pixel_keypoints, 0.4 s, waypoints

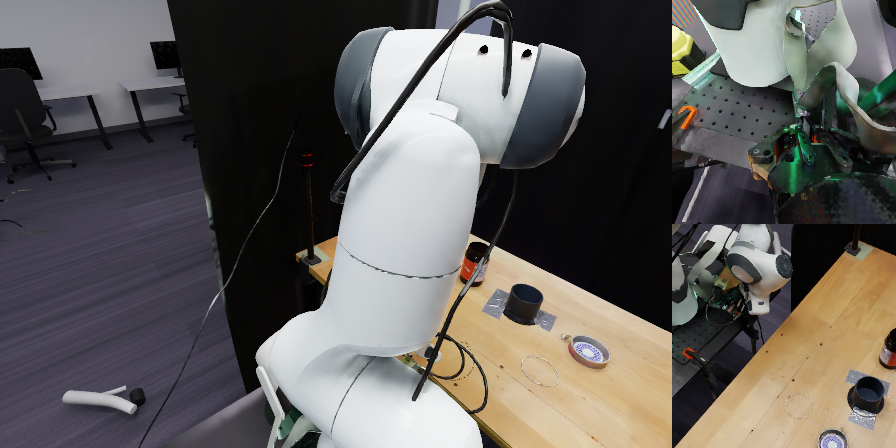R 55 400 700, -42 91 -1, -76 -34 55, 12. Camera 722, 0 -85 -53

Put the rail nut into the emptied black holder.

R567665501546749505539741496
